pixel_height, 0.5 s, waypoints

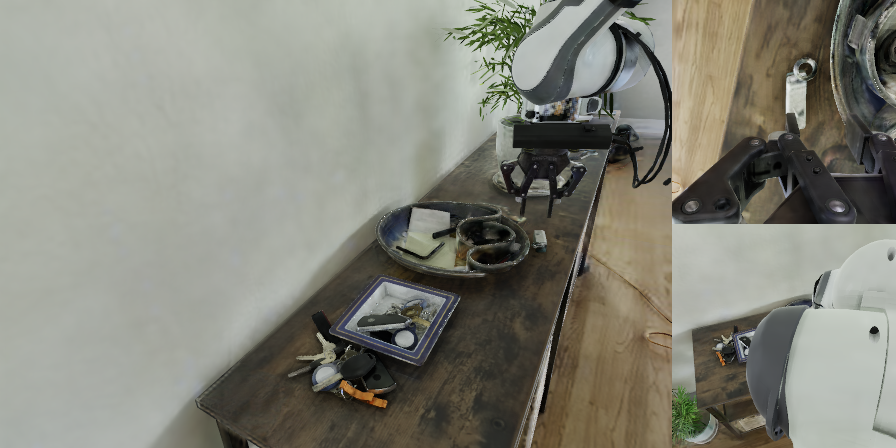R 343 353 704, 0 100 -1, -94 0 33, 40. Camera 427, -4 45 89, 100 8 0

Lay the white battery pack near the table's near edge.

R547210078500494499499
